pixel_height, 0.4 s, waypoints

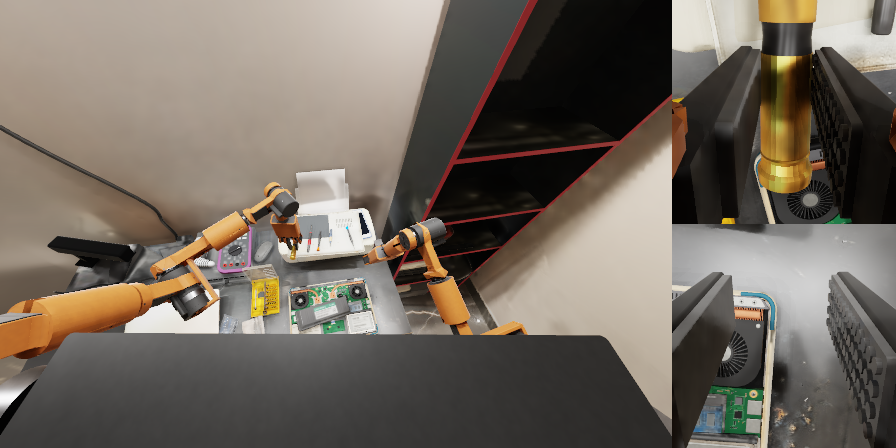R 144 753 415, -9 94 34, 97 0 24, 34. L -163 776 488, 3 100 7, 100 -3 -5, 18. Base. Camera 956, 1 79 61, 100 -1 0

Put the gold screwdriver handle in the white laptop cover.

R373260203500500500502 L298237161502501503482 B500500500
